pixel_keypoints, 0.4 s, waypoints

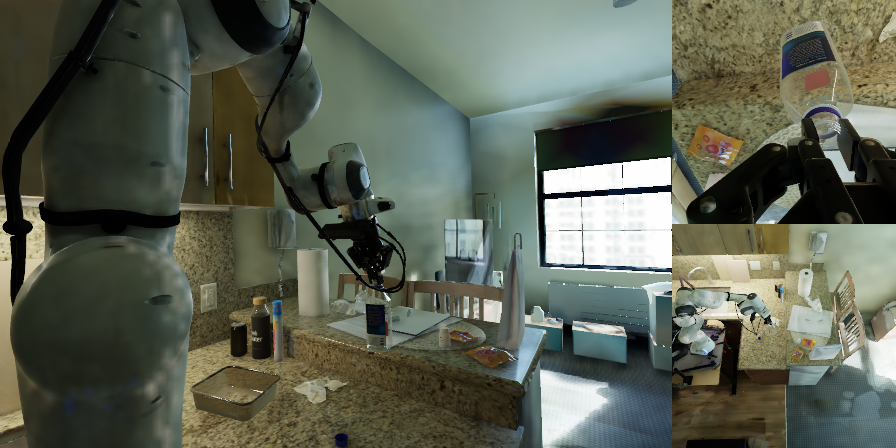R 103 142 842, 24 95 20, -72 4 70, 23. Camera 490, -2 -100 1

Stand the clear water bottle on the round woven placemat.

R571522652581579659570578643
